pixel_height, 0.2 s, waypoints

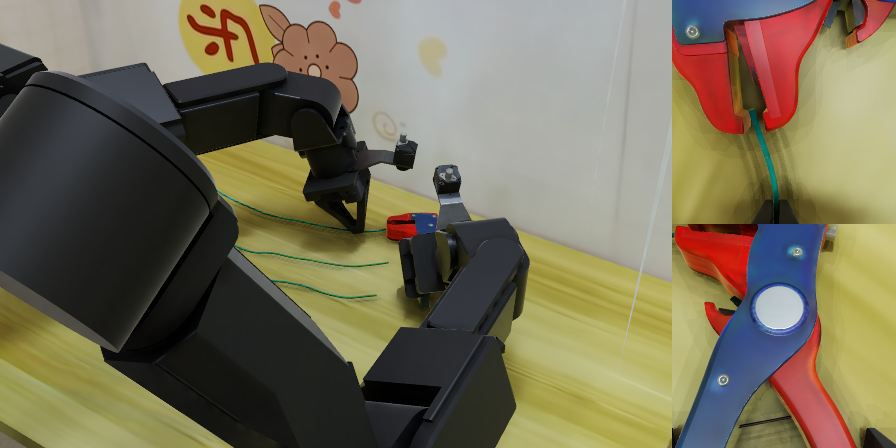R 126 720 932, -13 70 70, 98 -1 19, 72. L 26 718 1023, 31 95 -3, -18 2 -98, 2. Camera 736, 0 57 82, 100 0 0

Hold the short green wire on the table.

R441269016500500500499 L360224019500500501498
